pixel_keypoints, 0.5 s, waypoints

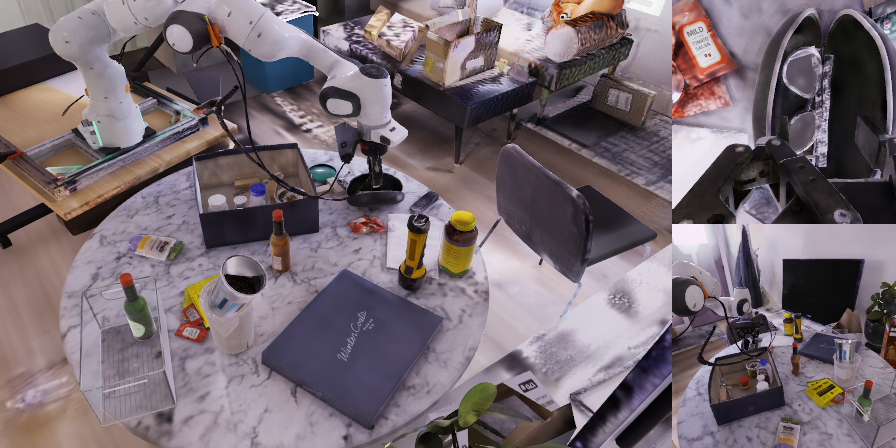R 108 -114 1526, 5 74 67, -8 -67 74, 54. Camera 972, 0 -76 -65

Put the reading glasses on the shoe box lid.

R538389501540452503536434496
